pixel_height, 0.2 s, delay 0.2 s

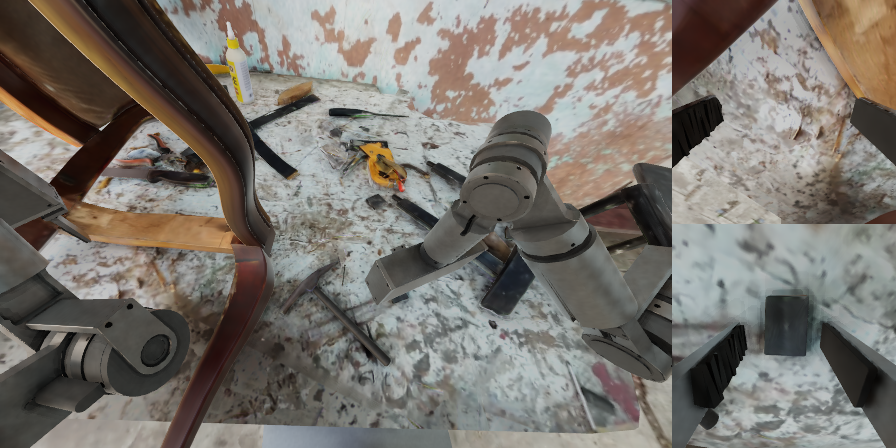R 161 458 144, 0 100 1, 92 0 39, 53. L -432 383 162, -2 100 4, 72 -1 70, 96. Camera 482, 7 84 53, 100 -8 0

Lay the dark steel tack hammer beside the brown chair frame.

R379296050537494515485 L044254099500500500499
